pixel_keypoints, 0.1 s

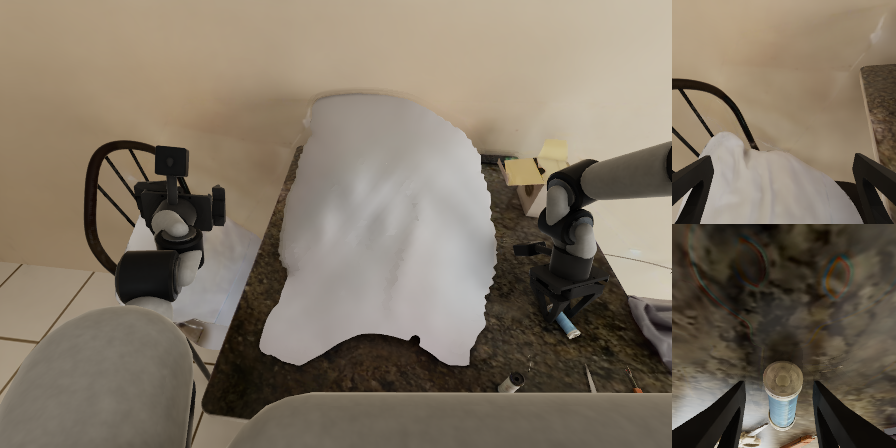R 404 163 602, 9 91 41, 97 -18 18, 42. L -265 -65 608, -12 -53 84, 98 6 18, 89. Base. Camera 560, 0 -70 -71

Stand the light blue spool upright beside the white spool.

R734548501714636506727631496 L338498500 B500500500
